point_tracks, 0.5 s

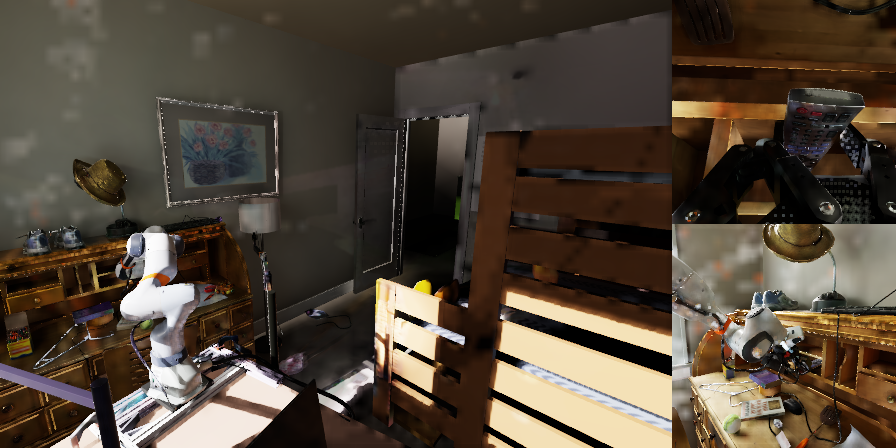R -1185 316 1875, -50 58 65, -69 19 -70, 51. Camera 919, 0 -97 -23
0: (138.1, 267.3, 1.797)
1: (143.0, 275.4, 1.900)
2: (129.5, 279.0, 1.851)

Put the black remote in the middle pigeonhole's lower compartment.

0: (138.8, 267.0, 1.810)
1: (145.7, 274.6, 1.920)
2: (128.0, 279.5, 1.854)
